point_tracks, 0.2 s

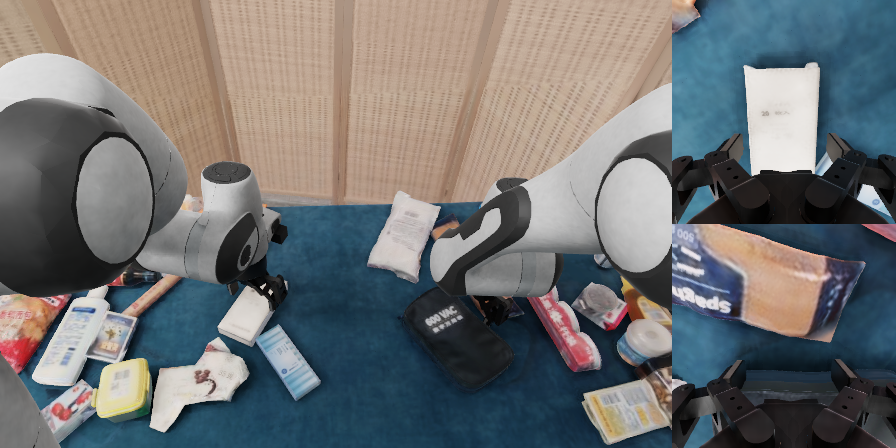R 271 171 888, -2 69 72, 58 60 -55, 85. L -165 149 872, -2 69 72, 91 31 -27, 85. Camera 784, 1 -68 -73
0: (483.7, 271.8, 0.801)
1: (449.7, 290.2, 0.917)
2: (488.2, 326.2, 0.859)
10: (245.8, 260.6, 0.785)
11: (276.7, 307.5, 0.858)
12: (231.7, 289.1, 0.886)

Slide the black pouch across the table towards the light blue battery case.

0: (469.2, 284.2, 0.777)
1: (434.8, 302.4, 0.892)
2: (477.1, 337.3, 0.838)
10: (245.6, 264.0, 0.794)
11: (276.2, 310.1, 0.866)
12: (231.5, 291.9, 0.895)
